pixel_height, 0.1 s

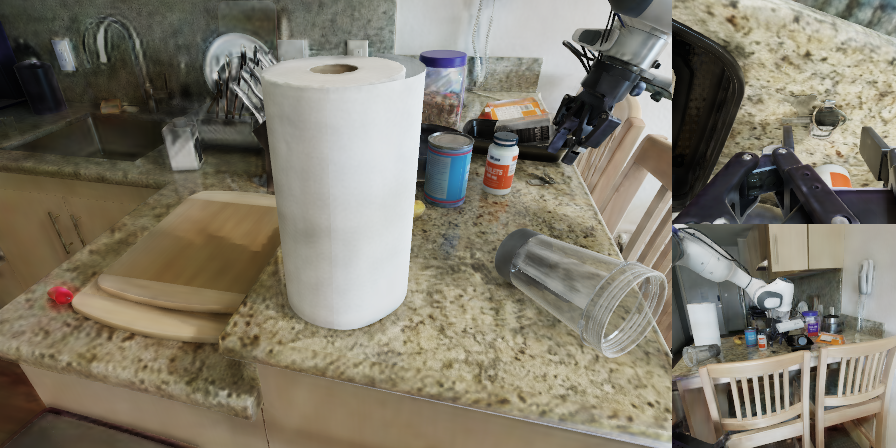R 411 311 735, -36 93 -2, 5 0 -100, 53. Camera 369, -1 53 85, 100 3 0

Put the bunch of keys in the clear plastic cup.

R558153058500497502499
